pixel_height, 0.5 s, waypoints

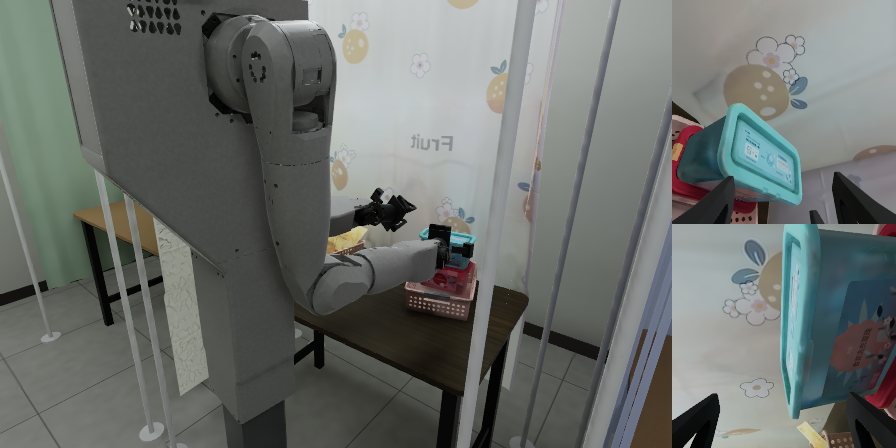R 344 505 1229, 34 14 93, -5 99 -13, 78. L 245 436 1291, 79 22 58, 44 -85 -27, 59. Base. Head 0 62. Camera 723, 0 34 94, 100 0 0

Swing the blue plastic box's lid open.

R437237217500496501499 L409214287500500500501
